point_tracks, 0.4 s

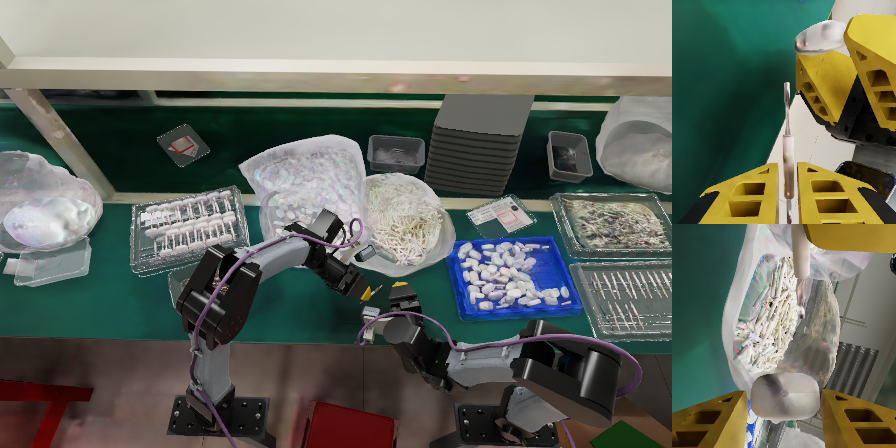R 150 160 928, -6 -63 78, -21 -75 -62, 33. L 68 164 928, 76 59 26, 35 -3 -94, 5. Camera 965, -1 -54 -84
0: (411.1, 336.0, 0.835)
1: (401.6, 299.7, 0.945)
2: (399.2, 284.9, 0.912)
10: (325.4, 265.5, 0.897)
11: (367.3, 295.2, 0.917)
12: (362.8, 293.7, 0.940)

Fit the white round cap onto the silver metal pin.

0: (405.6, 329.4, 0.843)
1: (395.1, 288.9, 0.941)
2: (393.8, 283.5, 0.928)
10: (329.0, 265.3, 0.898)
11: (370.2, 294.4, 0.922)
12: (366.4, 293.2, 0.941)
